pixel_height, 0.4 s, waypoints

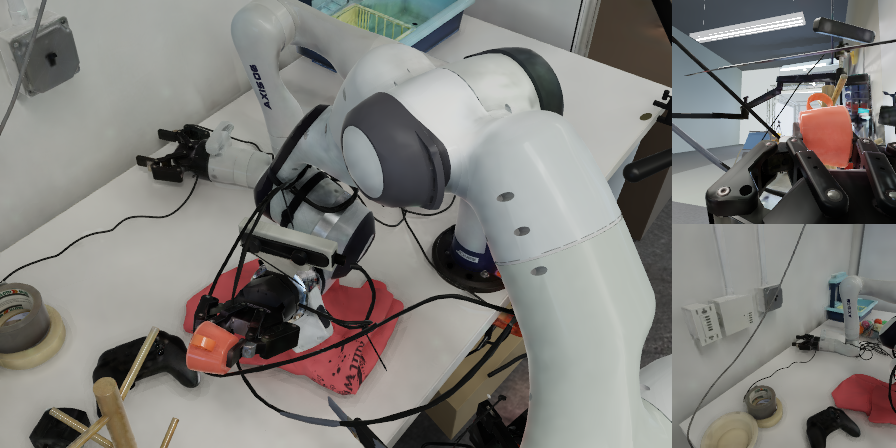R -136 709 527, -35 -41 -84, -93 1 38, 39. Camera 974, 0 69 72, 100 0 0

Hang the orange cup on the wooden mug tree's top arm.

R207344268496506504461
